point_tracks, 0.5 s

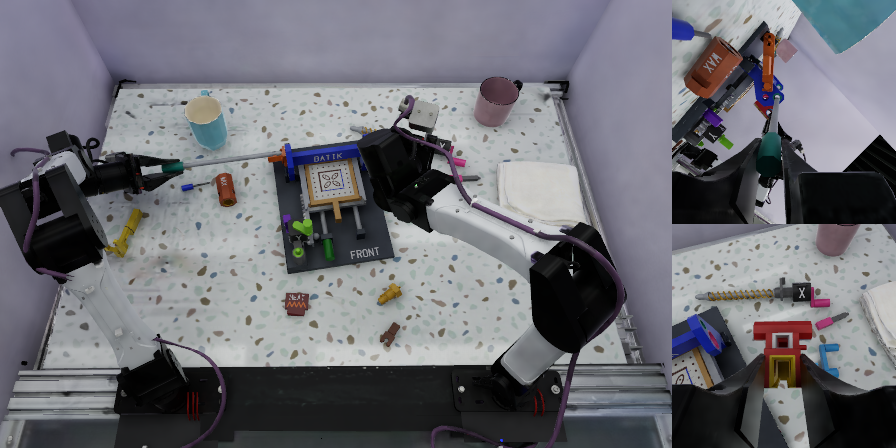R 145 -127 944, 33 -58 75, 94 28 -19, 32. L -329 -115 1012, 79 -26 55, -12 -95 -28, 18. Camera 949, 0 -48 -88
0: (397.9, 190.4, 0.854)
1: (399.3, 153.6, 0.949)
2: (426.0, 160.5, 0.939)
10: (112.7, 179.8, 0.947)
11: (172.2, 158.0, 1.007)
12: (176.1, 176.3, 1.018)

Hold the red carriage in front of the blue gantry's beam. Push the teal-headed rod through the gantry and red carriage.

0: (382.3, 164.5, 0.783)
1: (369.3, 142.1, 0.890)
2: (380.4, 141.6, 0.890)
10: (112.7, 179.8, 0.947)
11: (173.1, 162.4, 1.010)
12: (175.1, 172.1, 1.015)
